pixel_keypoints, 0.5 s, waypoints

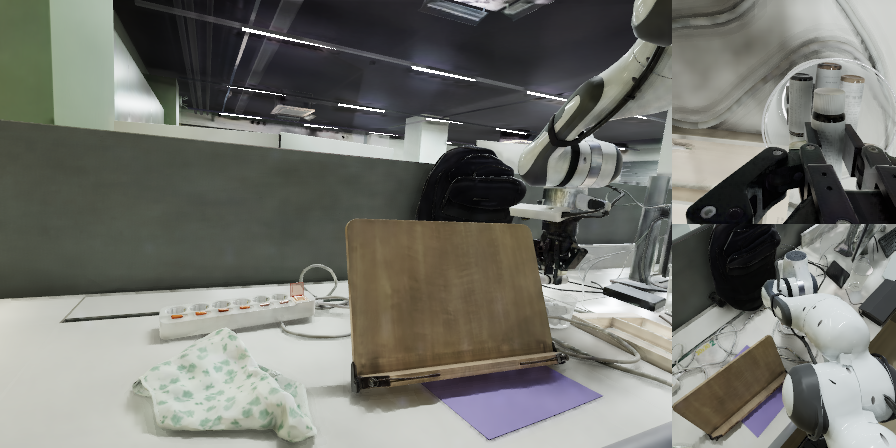R 533 133 816, -6 99 11, -26 -13 96, 23. Camera 308, 7 -99 -12

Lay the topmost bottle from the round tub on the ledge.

R787521291779610314769604292
